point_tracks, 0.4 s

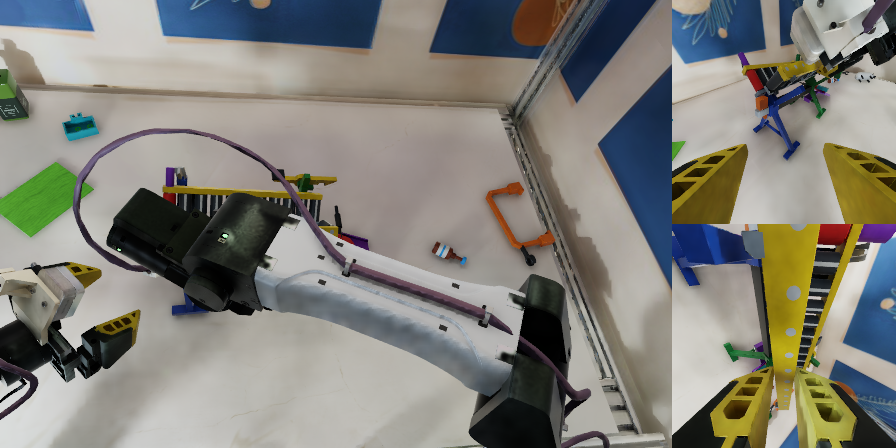R -114 15 581, -4 -19 98, 5 -98 -19, 19. L -276 90 546, 58 -41 71, 75 60 -27, 74. Camera 699, 12 -53 -84
0: (232.1, 259.7, 0.463)
1: (249.3, 249.5, 0.585)
2: (249.8, 220.9, 0.578)
10: (6.7, 356.4, 0.461)
11: (137.6, 321.2, 0.533)
12: (91.0, 272.6, 0.559)

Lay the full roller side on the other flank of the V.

0: (228.9, 269.4, 0.463)
1: (243.6, 248.9, 0.582)
2: (244.5, 234.2, 0.578)
10: (6.7, 356.4, 0.462)
11: (137.7, 321.4, 0.533)
12: (90.8, 272.4, 0.559)
